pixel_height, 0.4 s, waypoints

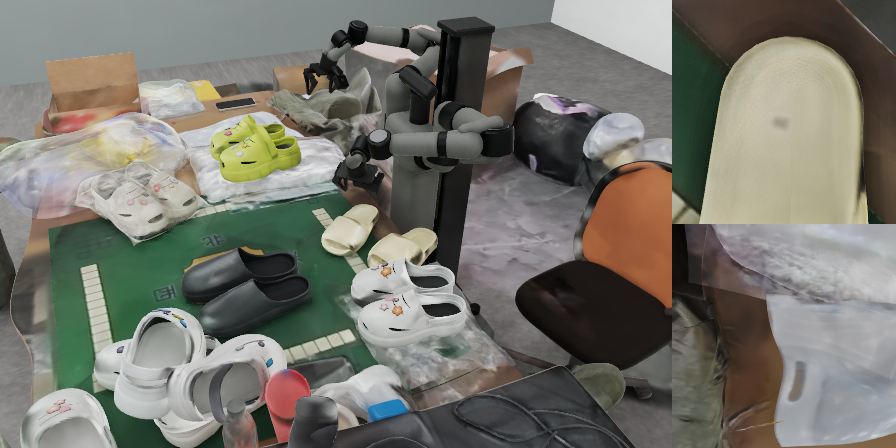R -55 796 1977, -28 95 13, -80 -15 -58, 89. L 71 905 1492, 14 93 33, 92 0 -40, 89. Camera 1013, 0 56 83, 100 0 0

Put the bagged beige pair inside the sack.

R297101242453503501501 L360191108500500500500
